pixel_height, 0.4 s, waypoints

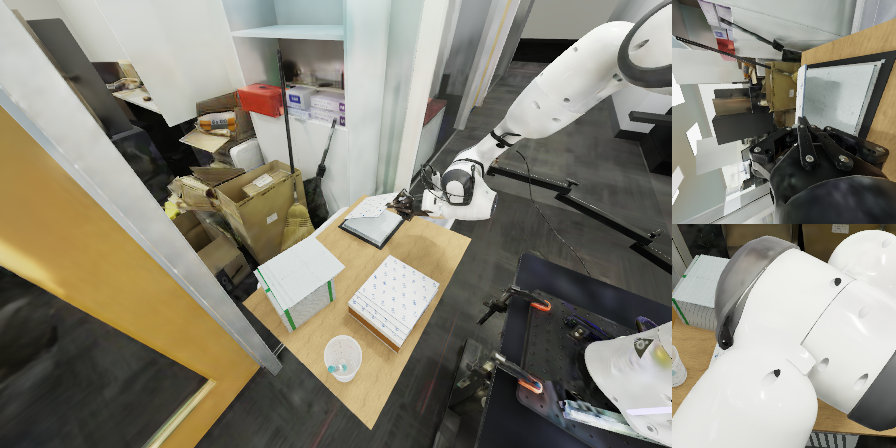R 177 586 687, -71 42 56, 33 91 -27, 3. Camera 753, -4 70 71, 100 5 0

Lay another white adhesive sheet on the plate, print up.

R389205162501501500497
